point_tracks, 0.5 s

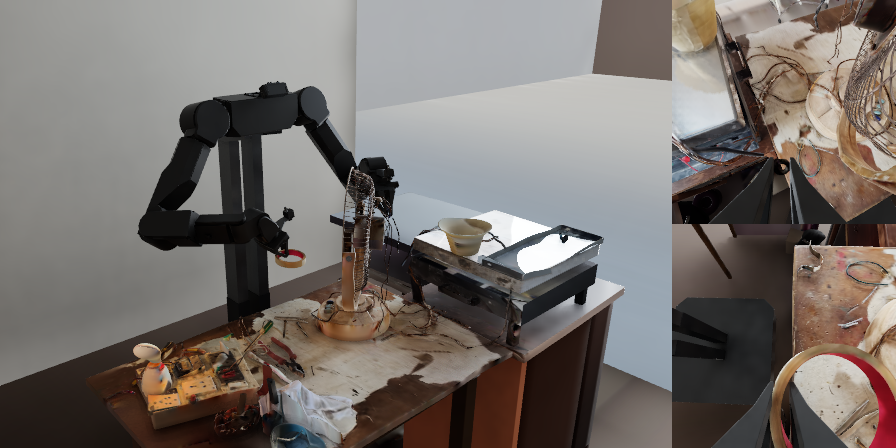R -160 91 1925, 41 61 68, 69 27 -67, 12. L 163 -35 1944, 22 89 -40, -95 11 -28, 12. Camera 904, 0 -94 -34
0: (265.0, 230.1, 1.843)
1: (280.9, 251.8, 1.935)
2: (287.5, 255.0, 1.914)
10: (378.6, 179.4, 1.991)
11: (383.5, 213.2, 1.939)
12: (393.1, 212.0, 1.948)

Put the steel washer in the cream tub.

0: (274.3, 222.2, 1.860)
1: (289.3, 243.6, 1.953)
2: (294.0, 245.1, 1.942)
10: (422.6, 167.4, 1.867)
11: (433.3, 205.2, 1.840)
12: (438.5, 204.1, 1.850)
